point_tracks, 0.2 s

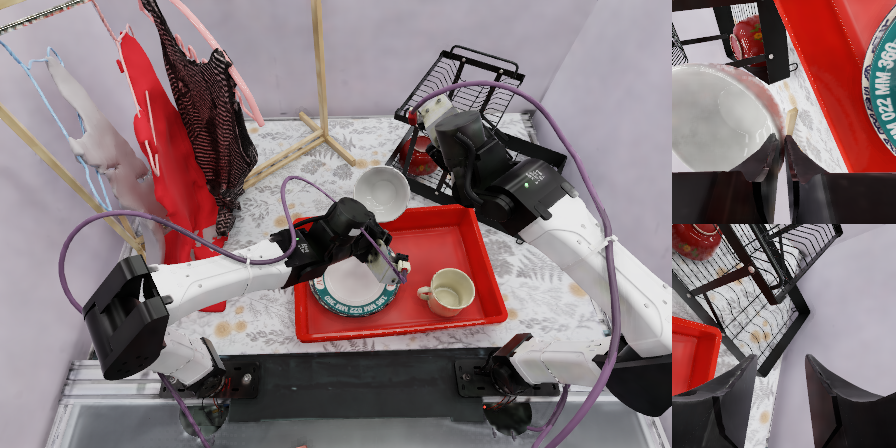R 253 -126 670, 23 -54 81, 66 -53 -53, 40. L 74 -12 788, 64 -19 74, -35 79 50, 5. Camera 850, -3 -52 -86
0: (485.2, 183.4, 0.573)
1: (464.5, 163.4, 0.686)
2: (493.8, 142.1, 0.654)
10: (334.3, 229.8, 0.699)
11: (369.2, 223.0, 0.794)
12: (373.8, 213.6, 0.782)

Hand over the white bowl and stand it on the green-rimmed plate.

0: (501.1, 190.3, 0.588)
1: (465.7, 168.6, 0.700)
2: (499.7, 149.3, 0.675)
10: (329.9, 235.1, 0.680)
11: (364.7, 231.9, 0.778)
12: (368.5, 223.6, 0.770)
